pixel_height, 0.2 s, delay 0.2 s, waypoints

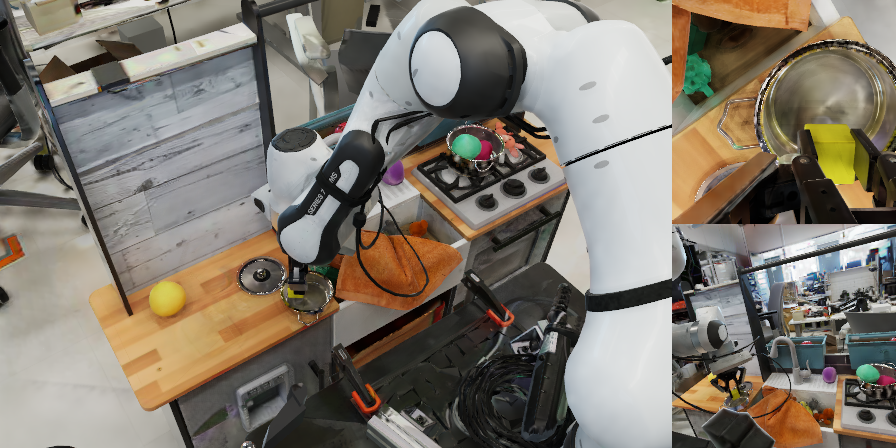R -66 944 744, -1 100 0, -2 0 -100, 29. Camera 992, 0 72 69, 100 0 0

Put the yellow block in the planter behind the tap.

R317245142501511504471
